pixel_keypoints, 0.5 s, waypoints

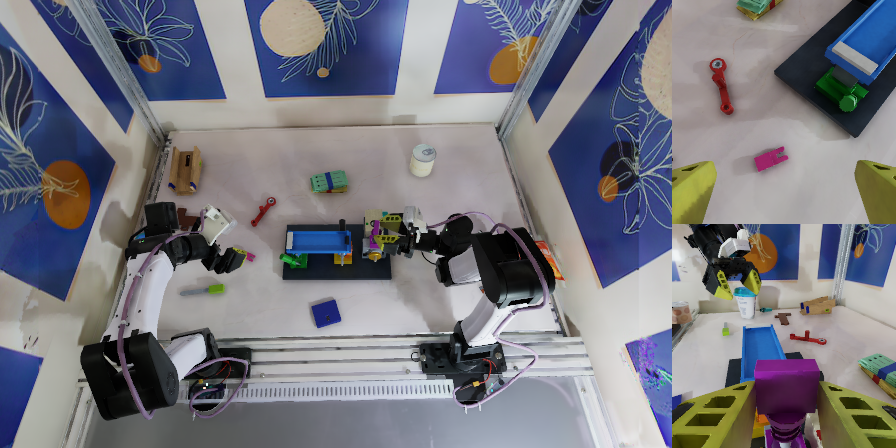R 107 17 915, -97 -20 13, 24 -84 48, 34. L -256 46 914, 55 -7 83, 67 62 -40, 85. Camera 949, -2 -51 -86

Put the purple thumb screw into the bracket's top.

R590528512541518519543508501 L355536500410549498385507502
